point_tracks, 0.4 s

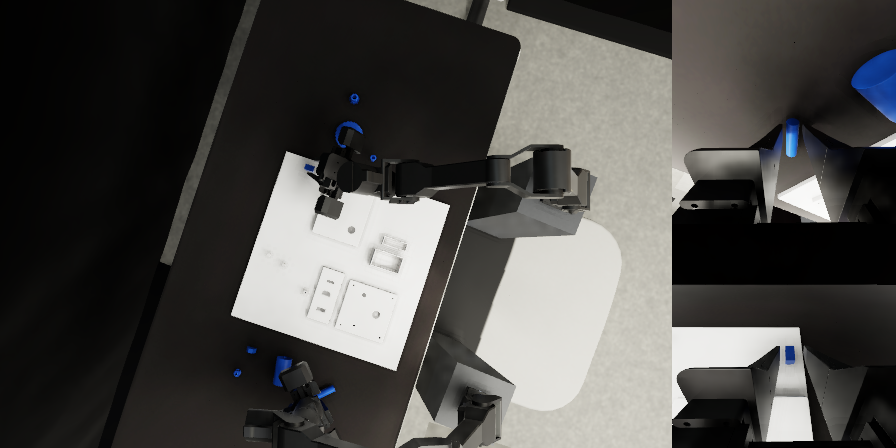R -45 -120 1147, -76 -24 60, 32 -95 3, 27. L -42 377 1164, 13 -1 99, -42 -91 4, 23. Camera 1196, 0 -4 -100
0: (358.9, 178.1, 1.075)
1: (311.4, 178.2, 1.147)
2: (318.3, 157.4, 1.148)
10: (306.8, 417.7, 1.045)
11: (312.6, 388.3, 1.165)
12: (320.8, 406.5, 1.163)

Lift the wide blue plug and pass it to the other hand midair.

0: (358.9, 178.0, 1.075)
1: (311.3, 178.1, 1.147)
2: (318.3, 157.3, 1.148)
10: (307.9, 416.1, 1.010)
11: (310.1, 381.9, 1.130)
12: (321.1, 406.5, 1.129)
